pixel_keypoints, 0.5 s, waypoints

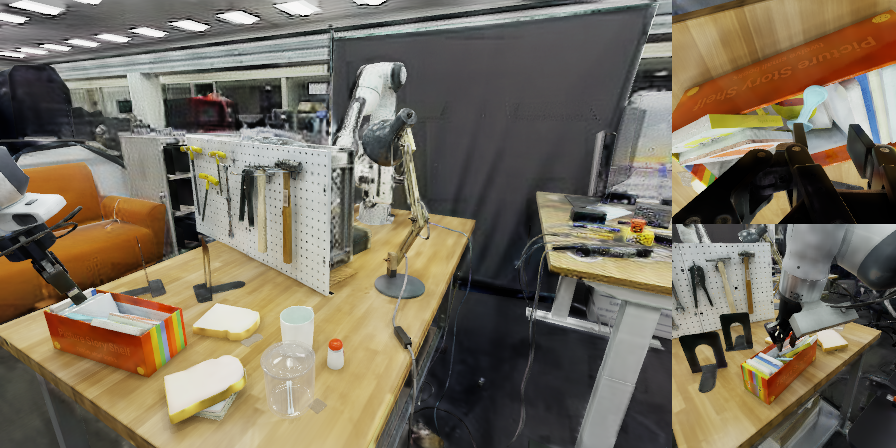R -521 140 661, 21 82 54, -75 -22 63, 35. Camera 486, 1 -95 -30

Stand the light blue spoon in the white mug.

R206549513252625507245608514
